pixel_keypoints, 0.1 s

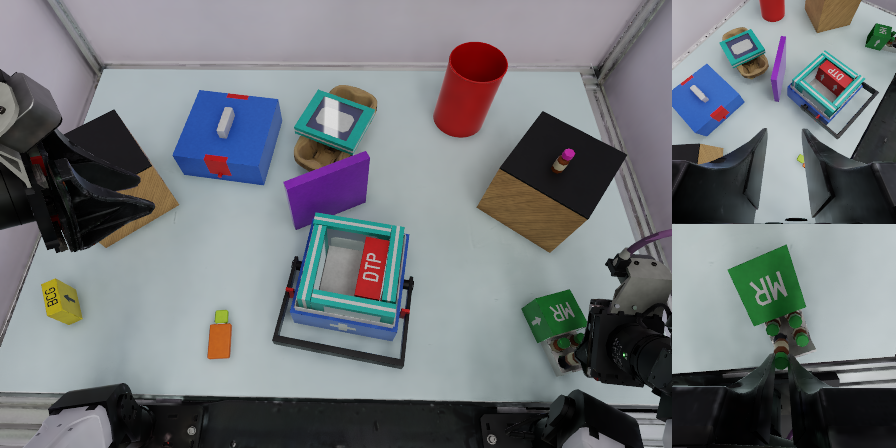R 356 180 592, 7 -3 100, 99 8 -7, 14. L -213 -35 439, 77 -30 56, 57 73 -38, 36. Camera 707, -1 -45 -89

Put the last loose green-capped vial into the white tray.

R799744520737692515752694517 L159502500310481498288421502
